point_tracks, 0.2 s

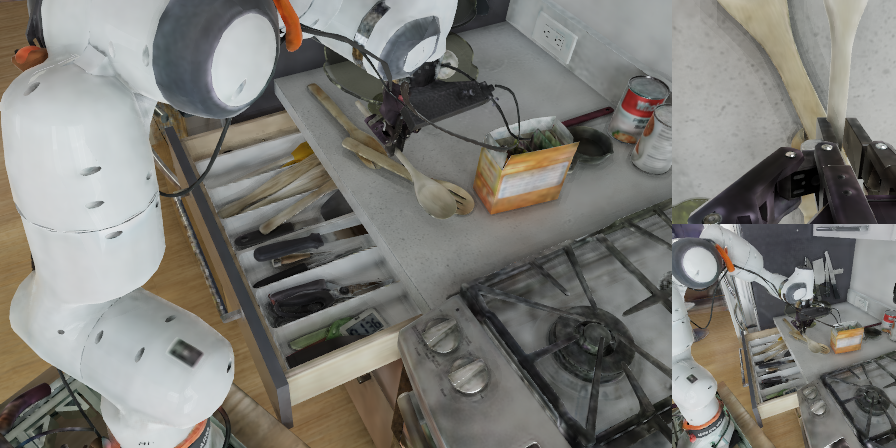R 106 -138 1040, -7 60 80, -87 35 -34, 11. Camera 762, 1 -66 -75
0: (406.2, 94.3, 0.944)
1: (402.5, 143.9, 1.045)
2: (387.9, 149.2, 1.035)

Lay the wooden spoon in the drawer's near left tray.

0: (406.9, 93.3, 0.945)
1: (400.8, 143.7, 1.044)
2: (391.4, 147.1, 1.037)
